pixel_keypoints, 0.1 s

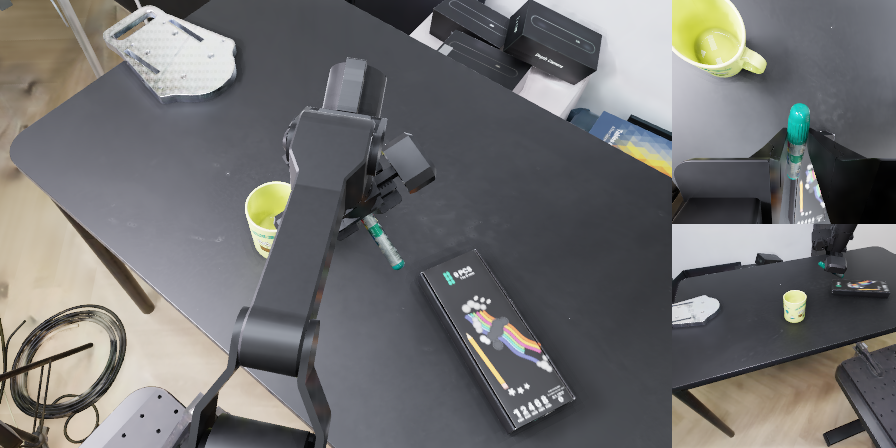R 34 -14 705, 17 21 96, 84 -54 -3, 14. Camera 774, 0 -51 -86

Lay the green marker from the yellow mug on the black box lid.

R547475507559538493572523495
